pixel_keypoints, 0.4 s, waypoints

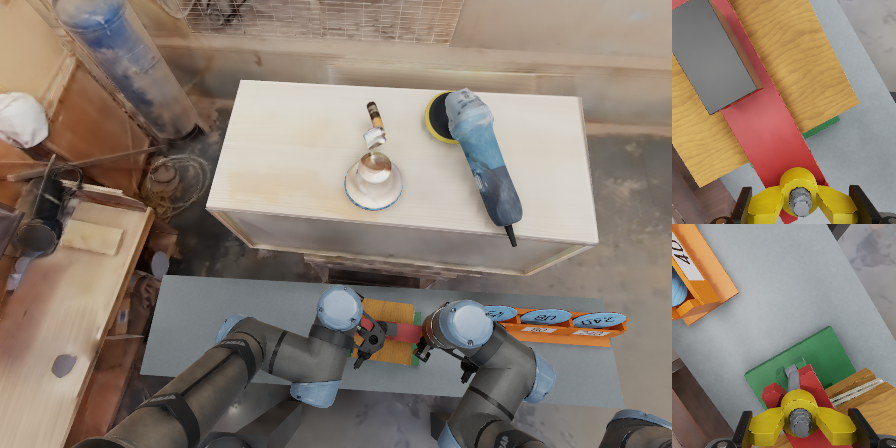R 226 269 860, 4 35 94, -59 77 -27, 67. L 17 250 876, 3 36 93, -58 77 -27, 67. Camera 1770, -3 -35 -94

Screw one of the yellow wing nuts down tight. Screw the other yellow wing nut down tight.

R606657468605635476581691469 L506638469493673470520619476
